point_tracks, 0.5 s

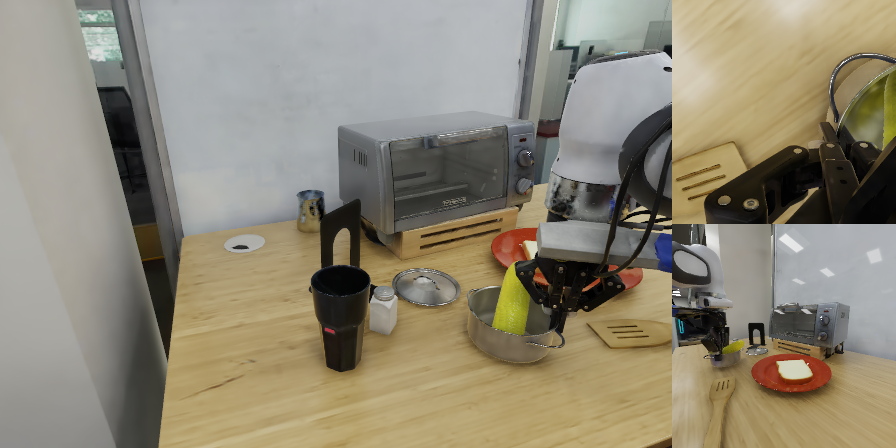R 308 137 561, 3 91 41, -95 -11 30, 6. Camera 407, -3 -91 -41
0: (574.4, 245.2, 0.512)
1: (566.2, 323.3, 0.557)
2: (545.7, 319.9, 0.565)

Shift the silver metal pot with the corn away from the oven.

0: (554.2, 240.5, 0.479)
1: (544.5, 323.8, 0.524)
2: (527.9, 321.0, 0.530)
